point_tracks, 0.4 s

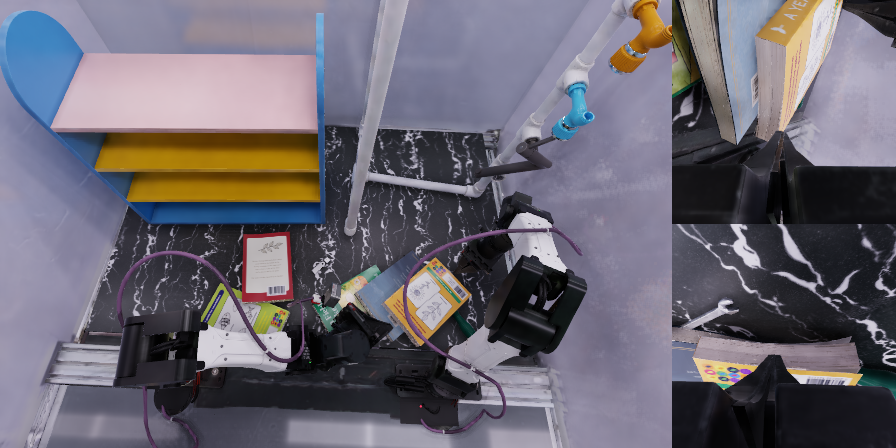R 324 116 896, -20 42 89, 67 72 -19, 0. L 115 235 791, 65 -26 71, 41 -66 -62, 0. Camera 903, 2 -44 -90
0: (486.8, 252.6, 0.790)
1: (457.1, 265.7, 0.898)
2: (462.7, 271.4, 0.894)
10: (354.1, 353.4, 0.706)
11: (388.2, 323.6, 0.785)
12: (383.8, 327.8, 0.797)

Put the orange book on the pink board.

0: (483.5, 254.0, 0.807)
1: (454.8, 266.6, 0.915)
2: (460.3, 272.2, 0.911)
10: (353.4, 349.6, 0.724)
11: (387.8, 321.4, 0.801)
12: (383.5, 325.5, 0.814)
